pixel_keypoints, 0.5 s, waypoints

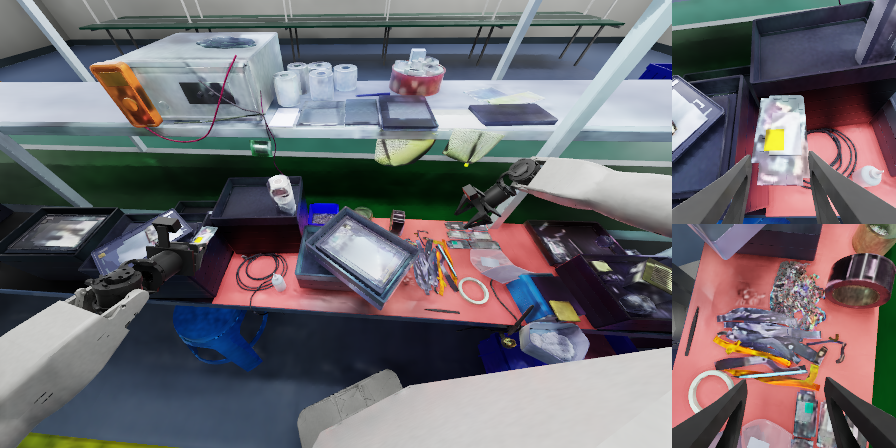R 438 -16 736, -52 62 60, -9 -73 68, 61. L -383 61 577, -1 -29 96, 99 11 4, 46. Base. Head -18 50. Camera 788, -1 -63 -78

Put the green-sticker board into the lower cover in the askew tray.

R664480635642523634631497632 L284566547317534536295543511 B500500500
